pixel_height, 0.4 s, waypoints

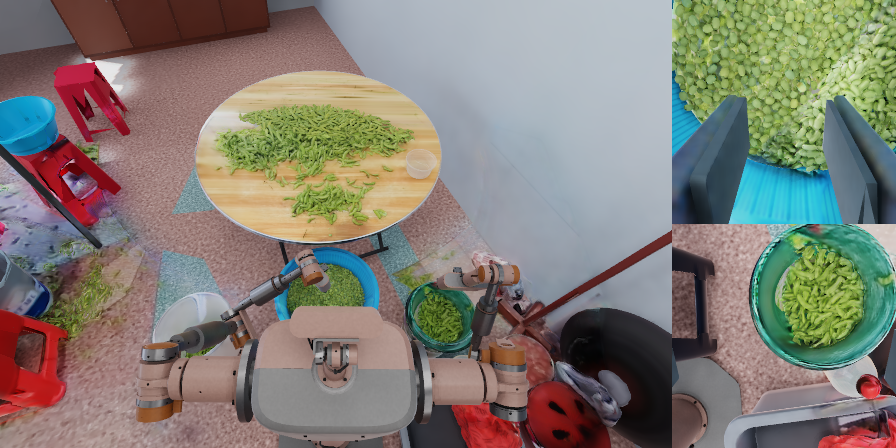R 431 1148 531, 1 95 31, 100 0 -4, 78. L -51 1212 578, 10 98 17, 68 6 -73, 28. Camera 1156, 1 82 57, 100 -2 0

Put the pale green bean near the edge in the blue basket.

R451287008 L326239050494496500501
